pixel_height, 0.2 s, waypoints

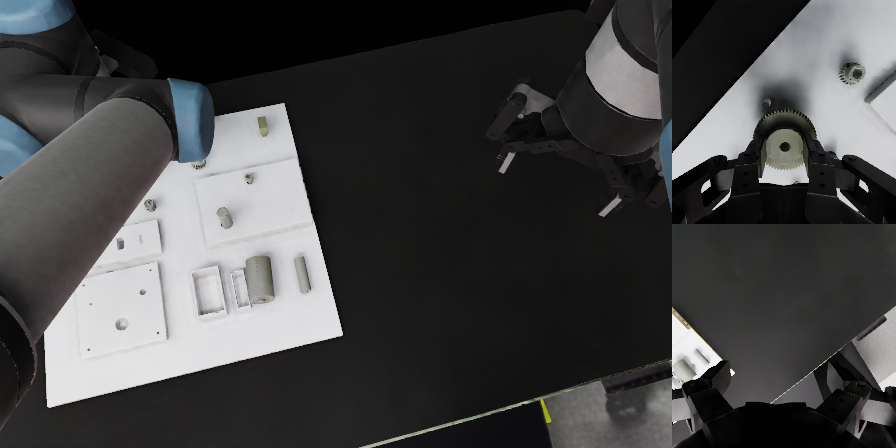R 198 453 245, -1 100 1, 89 2 -45, 85. L -296 701 419, 0 100 0, 86 0 -51, 32. Camera 760, 0 91 41, 100 0 0

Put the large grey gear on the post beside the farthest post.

R555183306 L126159056500500500468
